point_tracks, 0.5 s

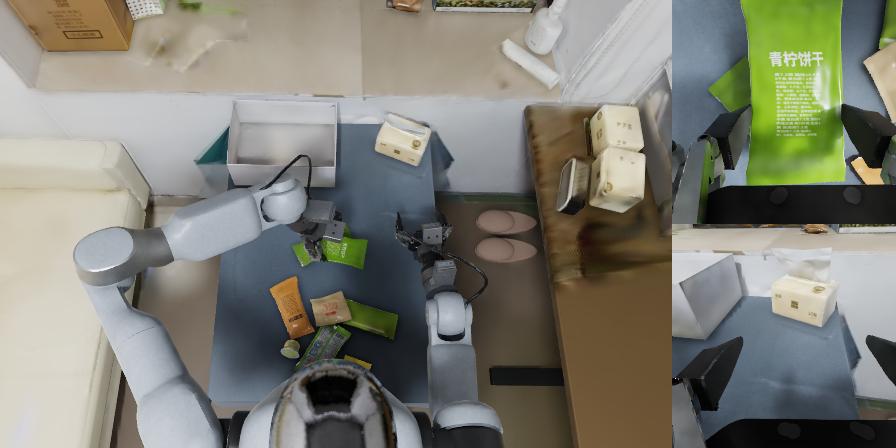R 207 -35 1281, -14 -79 59, 99 -12 7, 98. L -19 59 1290, 32 40 86, -20 91 -35, 72. Camera 1307, 2 -36 -93
0: (428.7, 248.9, 1.210)
1: (394.3, 213.0, 1.277)
2: (439.7, 207.5, 1.285)
10: (312.1, 228.9, 1.187)
11: (324.9, 264.0, 1.274)
12: (332.4, 230.7, 1.306)

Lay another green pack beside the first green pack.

10: (288.2, 210.7, 1.216)
11: (311.4, 229.2, 1.318)
12: (304.2, 212.2, 1.335)
